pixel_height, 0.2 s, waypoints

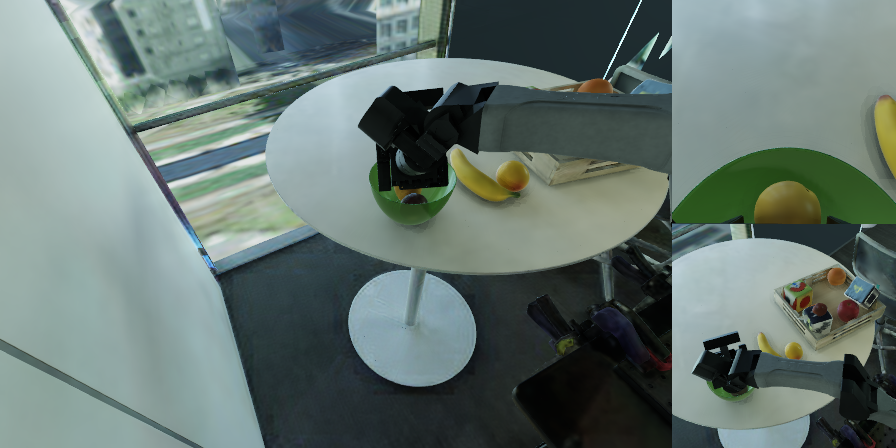R 100 413 490, 3 64 77, 100 -3 -2, 66. Camera 457, -7 72 69, 100 9 0

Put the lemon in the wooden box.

R408186043499499500499
